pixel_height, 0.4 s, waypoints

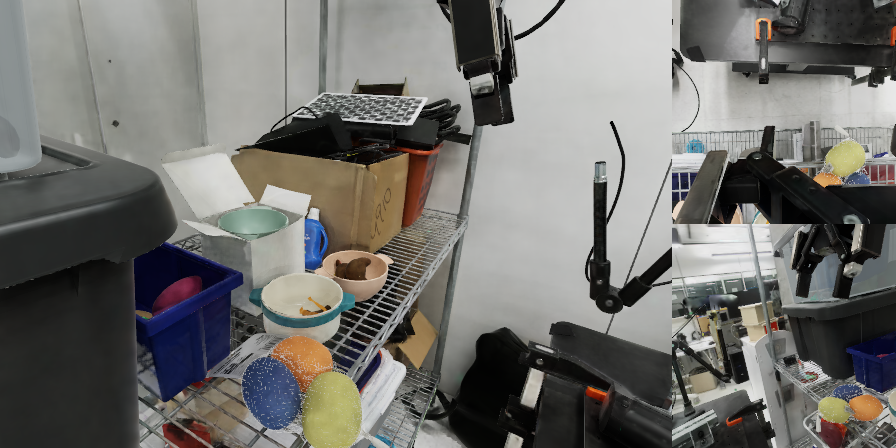R 152 35 362, 23 95 -22, -51 -8 -86, 85. Camera 371, 2 37 93, 100 -4 0

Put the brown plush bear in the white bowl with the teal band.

R411161272512502512480
